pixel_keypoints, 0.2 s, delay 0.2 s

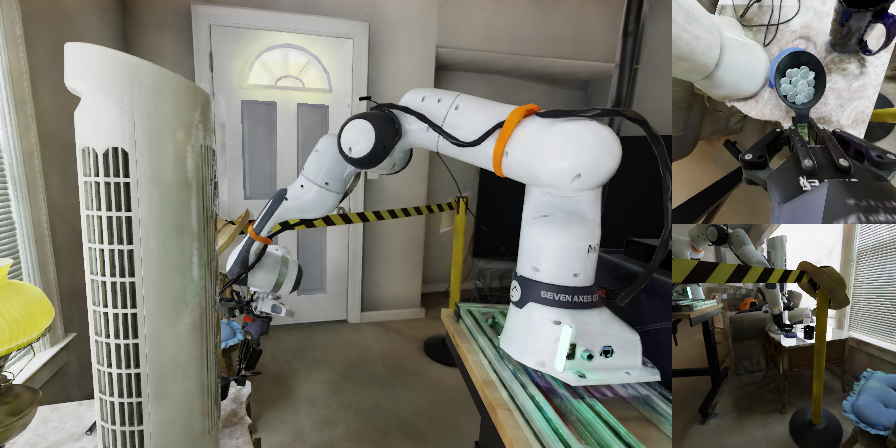R -239 390 822, -22 93 -28, -47 15 87, 23. Camera 599, -1 -99 -16

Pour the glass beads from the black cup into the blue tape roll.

R414663436396741439397740419
